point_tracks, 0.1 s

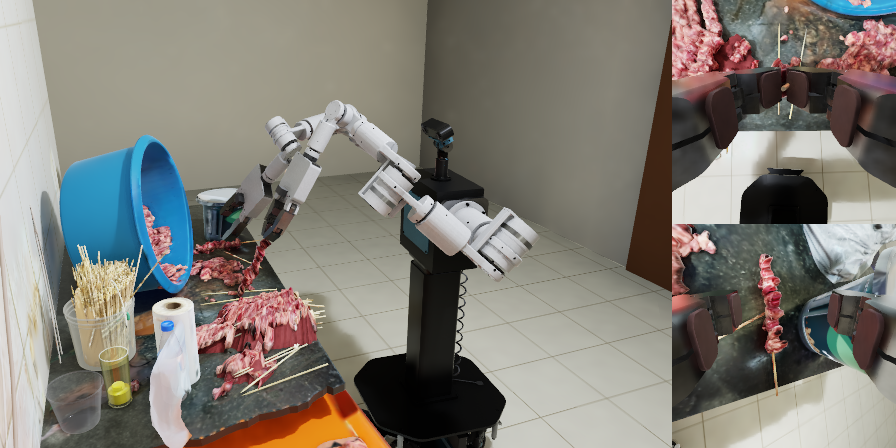R -407 6 2192, -59 55 58, -16 -79 59, 101. L -216 45 1852, -47 87 14, -32 -32 89, 14. Base. Head 0 26. Camera 1640, 0 -94 -34
0: (242.6, 207.2, 2.122)
1: (227.2, 238.8, 2.157)
2: (225.5, 212.9, 2.228)
10: (284.7, 204.9, 1.835)
11: (265.8, 236.5, 1.867)
12: (268.2, 240.2, 1.837)
base: (0.000, 0.000, 0.000)
head: (0.000, 0.459)

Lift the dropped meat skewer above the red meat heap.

0: (242.6, 207.2, 2.122)
1: (227.3, 238.9, 2.157)
2: (225.5, 212.9, 2.228)
10: (281.2, 203.4, 1.828)
11: (262.3, 235.2, 1.860)
12: (264.6, 238.8, 1.830)
